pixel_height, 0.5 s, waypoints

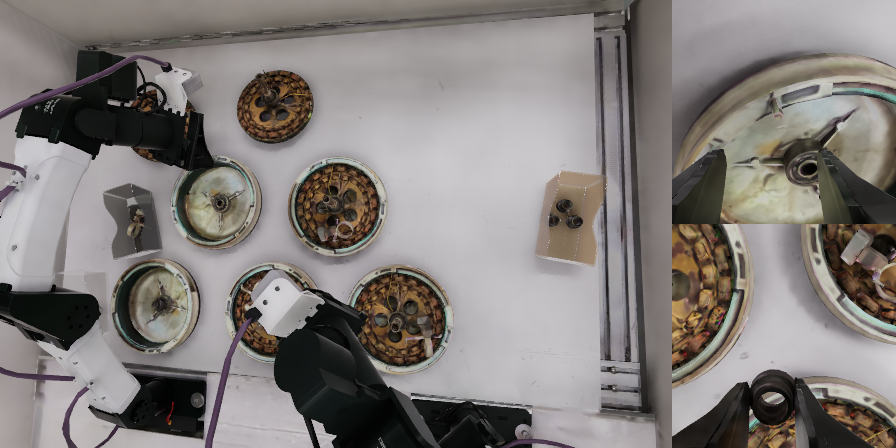R -126 527 -67, -53 68 50, 65 -4 76, 22. L -381 610 189, 27 94 18, 90 -19 -39, 42. Camera 698, -19 98 9, 98 19 0

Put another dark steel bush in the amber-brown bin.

R381314184497520493479 L221115123544492495507
